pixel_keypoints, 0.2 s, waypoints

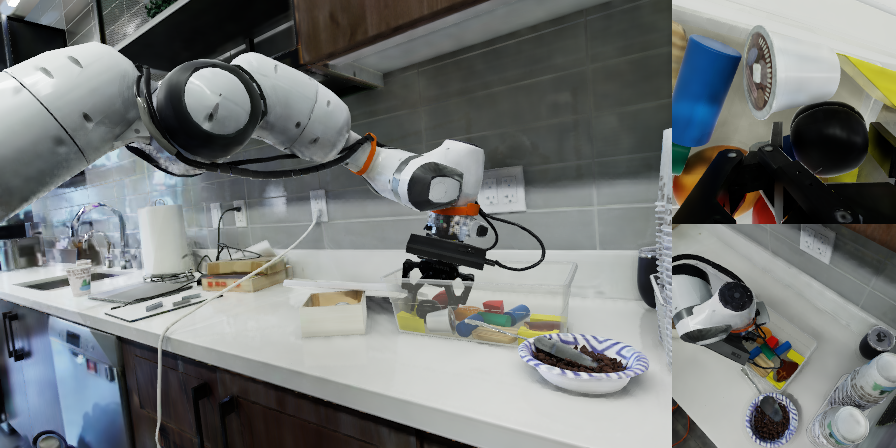R 194 181 811, -12 96 27, -93 -21 31, 66. Camera 279, -10 -99 -6

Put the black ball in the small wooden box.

R603552501615641501571623504
